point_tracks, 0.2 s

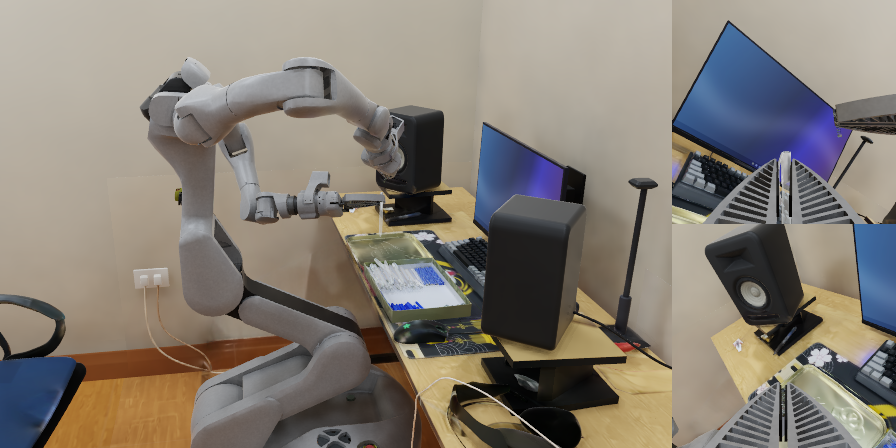R 144 -140 1960, 17 25 95, 86 43 -27, 4. L 127 -71 2017, 98 -6 -17, -18 -26 -95, 11. Camera 819, 0 -94 -34
0: (383.2, 159.0, 1.845)
1: (383.9, 171.9, 1.963)
2: (391.4, 175.4, 1.957)
10: (339.0, 202.1, 2.037)
11: (379.5, 197.8, 2.002)
12: (380.8, 201.0, 2.031)

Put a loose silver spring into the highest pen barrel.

0: (379.2, 160.5, 1.882)
1: (382.2, 171.9, 1.999)
2: (388.5, 175.3, 1.993)
10: (338.9, 202.0, 2.036)
11: (379.7, 198.4, 2.007)
12: (380.5, 200.4, 2.026)
